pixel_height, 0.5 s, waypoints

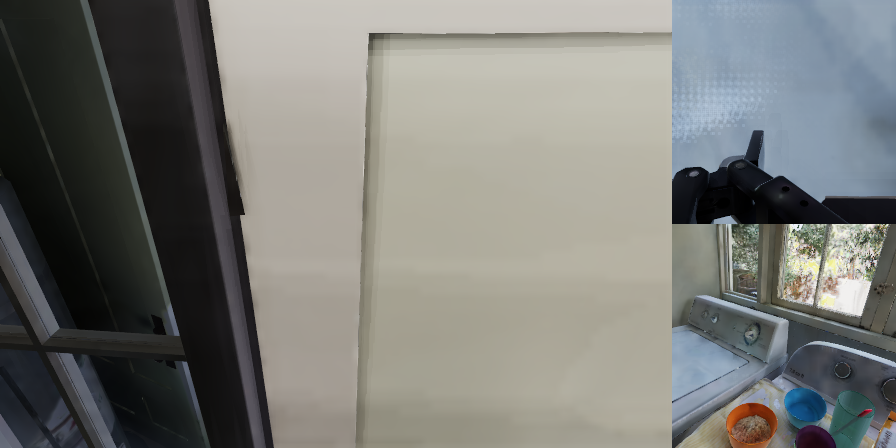R 749 998 1596, 56 83 -5, -82 56 8, 88. Camera 1011, 0 48 88, 100 0 0

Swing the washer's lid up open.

R488239047499501478499
